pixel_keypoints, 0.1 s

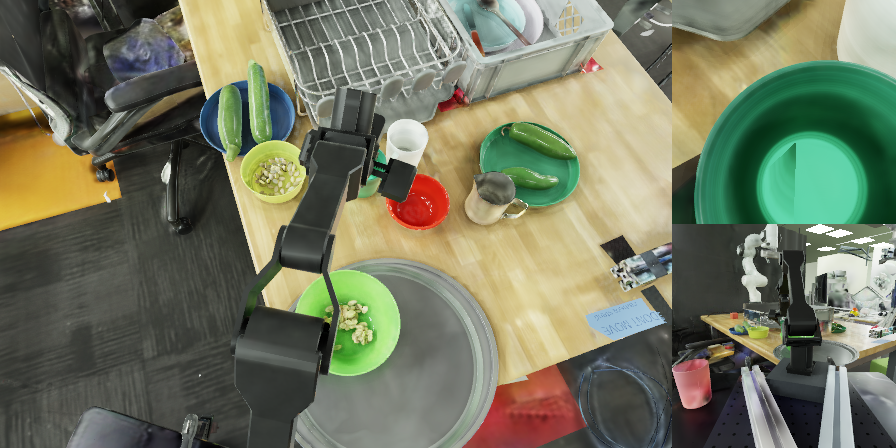R 49 -102 795, 22 -13 97, 92 36 -16, 67. Camera 743, 0 -42 -91

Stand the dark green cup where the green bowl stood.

R514412477505400480549424481
